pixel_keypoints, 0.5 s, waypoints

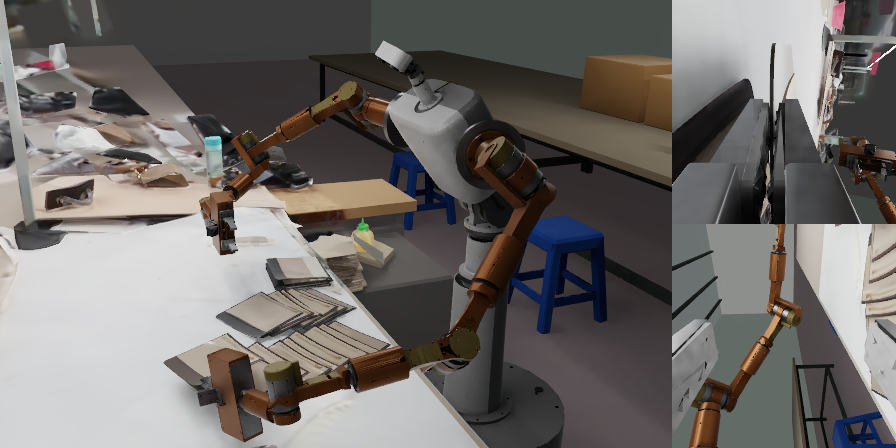R -268 37 1781, 40 36 -84, -2 92 39, 52. L -257 318 1362, -62 -1 78, -16 -98 -14, 1. Base. Head -8 57. Camera 862, 0 -94 -34

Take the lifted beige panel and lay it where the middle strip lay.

R387496500398500499399542501 L396662556369643554369653553 B500500500 E500500
